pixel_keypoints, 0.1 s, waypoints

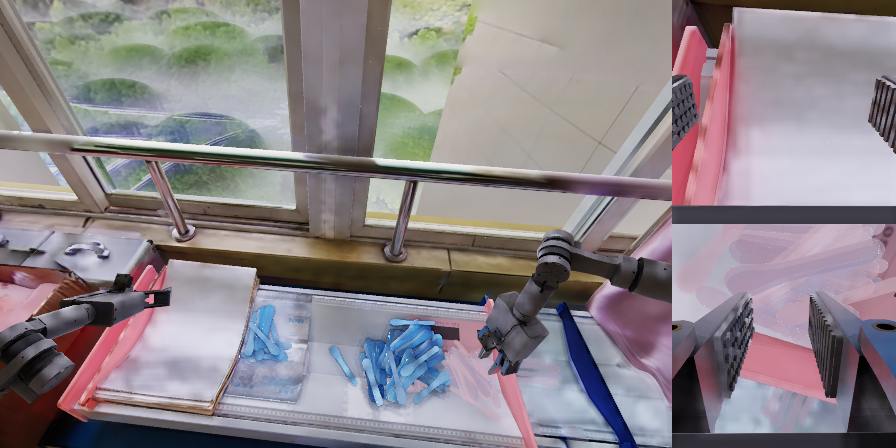R 352 316 733, 0 75 66, -22 -65 73, 29. L -436 157 756, 0 0 100, 100 5 -1, 81. Base. Camera 808, 3 -72 -69

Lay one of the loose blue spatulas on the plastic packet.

R660667495650726491636691498 L282617500338601500296597500 B500500500
